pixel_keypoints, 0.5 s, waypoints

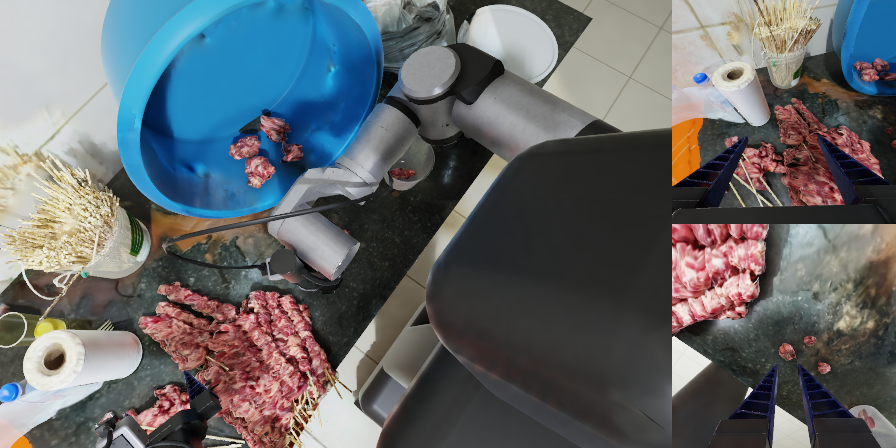R -13 88 822, 1 28 96, -19 -94 28, 31. L -282 273 618, -50 -45 74, 80 -57 20, 103. Camera 874, -1 -28 -96

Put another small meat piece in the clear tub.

R493552556496590547493546551
